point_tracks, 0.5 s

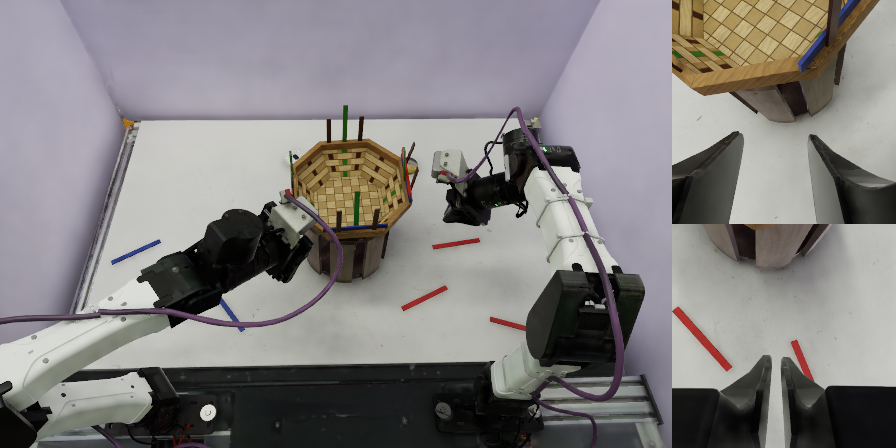R 217 -18 882, -68 19 71, 23 -87 44, 6. L -68 32 803, 59 -33 74, 68 69 -24, 44. Camera 927, 1 -55 -84
0: (505.7, 201.1, 0.796)
1: (446.7, 220.6, 0.876)
2: (448.3, 209.2, 0.887)
10: (247.5, 269.6, 0.715)
11: (309.5, 255.0, 0.795)
12: (285.6, 229.8, 0.811)

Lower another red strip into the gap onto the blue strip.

0: (519.8, 195.8, 0.911)
1: (483.6, 235.1, 0.990)
2: (477.8, 216.2, 1.015)
10: (244.3, 259.5, 0.709)
11: (310.8, 245.6, 0.781)
12: (286.1, 223.2, 0.805)
